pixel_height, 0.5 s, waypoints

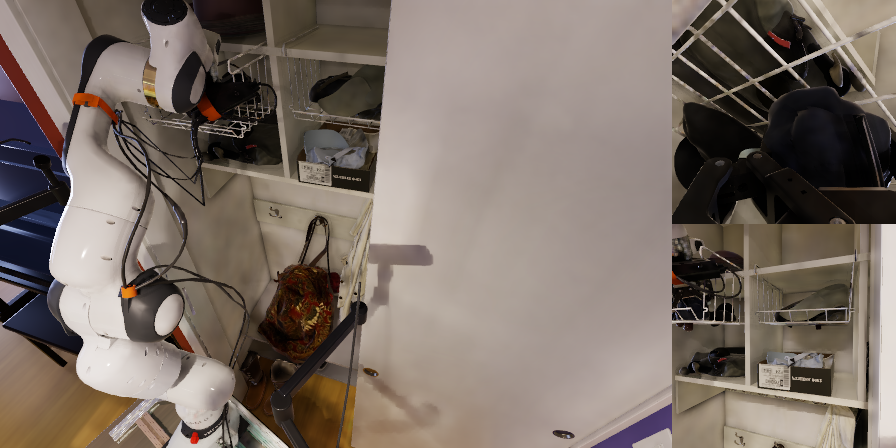R -317 337 840, -12 75 65, -83 29 -48, 75. Camera 575, 0 66 75, 100 0 0

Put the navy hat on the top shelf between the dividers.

R218110237497503498459
